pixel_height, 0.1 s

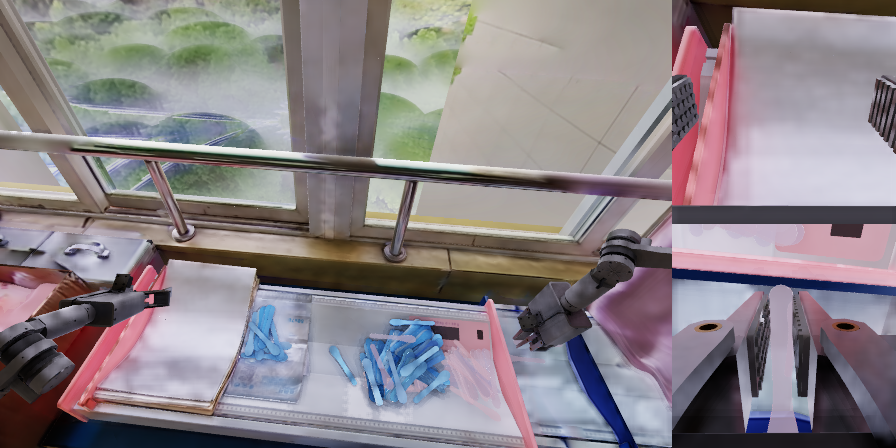R 470 727 365, -1 99 10, -1 -10 99, 12. L -420 647 439, 2 69 72, 100 1 -4, 81. Base. Camera 808, 2 69 72, 100 -3 0

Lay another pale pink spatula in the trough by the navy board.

R526340081499501500499 L151291161 B500500500
